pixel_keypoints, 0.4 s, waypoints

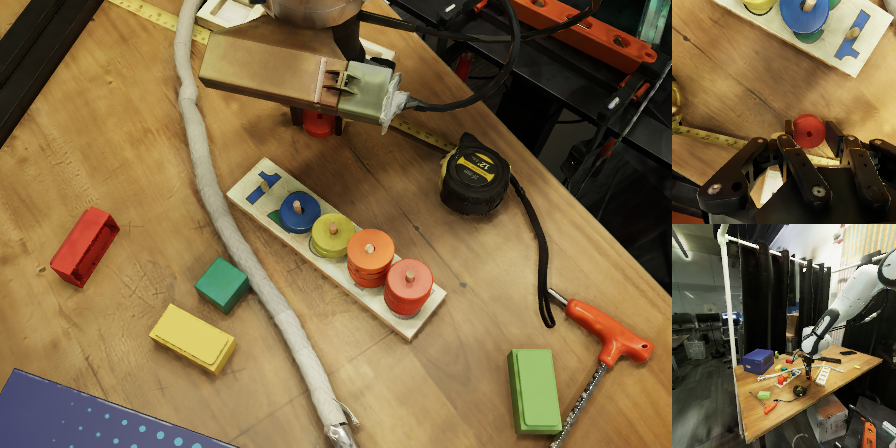R -17 -105 649, 0 46 89, -97 -23 12, 36. Camera 546, 0 -45 -89

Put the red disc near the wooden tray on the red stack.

R483129360511287386461275383
